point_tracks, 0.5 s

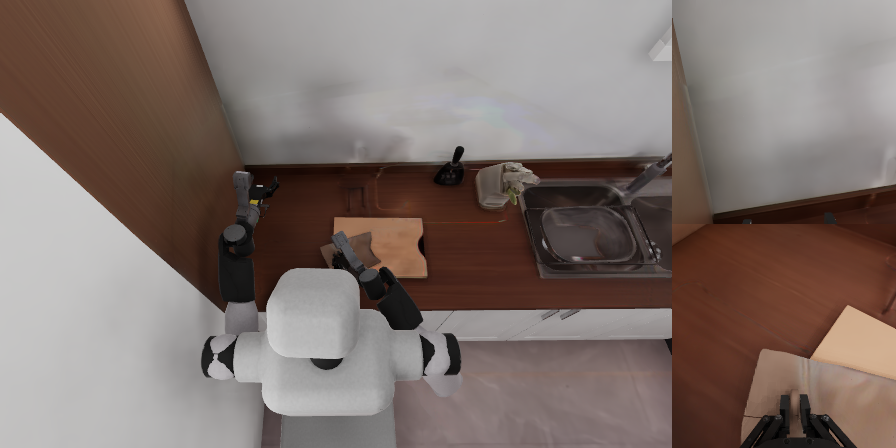R 5 111 1301, -39 -24 89, 84 -49 24, 10. L -237 -145 1192, 13 -73 67, 99 11 -7, 70. Camera 1255, -2 -49 -87
0: (352.1, 266.8, 1.194)
1: (334.0, 257.3, 1.297)
2: (341.0, 253.1, 1.304)
10: (252.8, 205.0, 1.112)
11: (276.7, 180.7, 1.189)
12: (249.5, 177.9, 1.195)

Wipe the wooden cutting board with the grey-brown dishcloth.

0: (352.0, 266.0, 1.191)
1: (334.8, 255.4, 1.294)
2: (339.6, 252.6, 1.299)
